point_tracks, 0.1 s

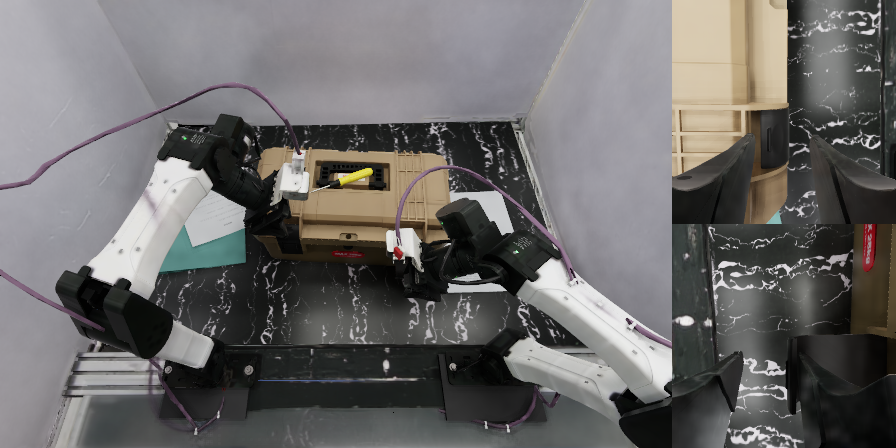R 142 117 718, -70 32 64, 6 -87 50, 41. L -99 -2 707, 71 40 58, -6 85 -52, 40. Camera 846, -2 -51 -86
0: (462.0, 267.9, 0.641)
1: (407.4, 297.0, 0.703)
2: (406.3, 268.3, 0.733)
10: (232.9, 196.0, 0.638)
11: (284.0, 236.2, 0.692)
12: (288.0, 210.4, 0.723)

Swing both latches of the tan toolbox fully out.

0: (462.2, 267.8, 0.641)
1: (408.3, 297.5, 0.704)
2: (407.2, 269.2, 0.735)
10: (235.5, 200.7, 0.653)
11: (285.3, 239.6, 0.707)
12: (289.1, 214.1, 0.738)
